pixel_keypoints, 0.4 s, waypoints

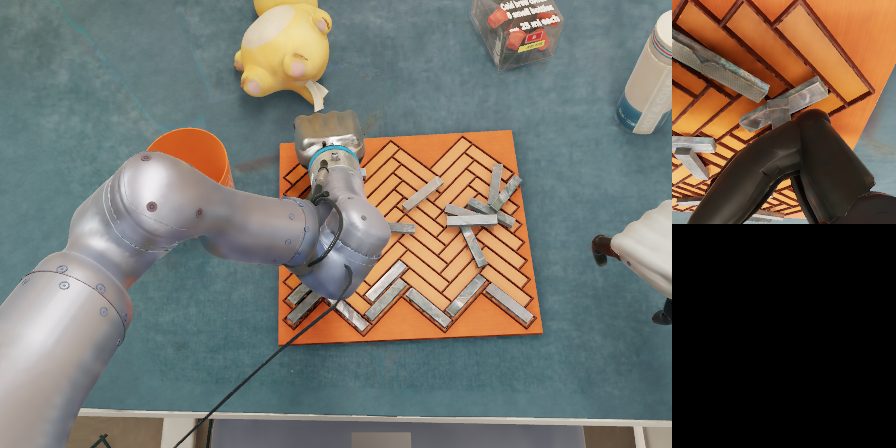R 321 70 808, -22 61 77, -60 -70 38, 73, tips -38 85 122, -51 144 130, -52 80 88, -62 79 67, -76 79 55. L 23 -65 975, 46 41 78, -4 -87 49, 11, tips 15 98 105, 39 116 131, 41 76 89, 54 80 72, 68 78 57. Camera 862, -6 -44 -90

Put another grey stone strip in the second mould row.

R855496500828647499761548501t500500500i500500500 L468364460518434455516454460t500500500
